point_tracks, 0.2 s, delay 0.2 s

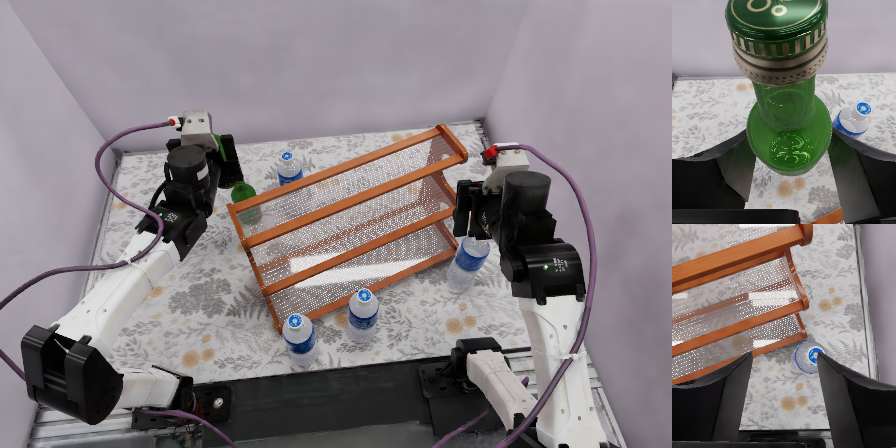R 253 -26 765, -6 -45 89, 100 -8 3, 60. L -246 -142 855, -6 -72 69, 100 -9 -1, 62. Camera 953, -2 -54 -84
0: (500.2, 242.3, 0.658)
1: (451.9, 211.8, 0.764)
2: (494.7, 208.5, 0.766)
10: (208.1, 194.3, 0.772)
11: (236.5, 153.1, 0.854)
12: (197.0, 156.9, 0.855)

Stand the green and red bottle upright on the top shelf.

0: (500.2, 242.4, 0.658)
1: (452.0, 211.9, 0.764)
2: (494.7, 208.6, 0.766)
10: (237.1, 170.4, 0.727)
11: (272.7, 137.3, 0.809)
12: (253.2, 133.6, 0.815)
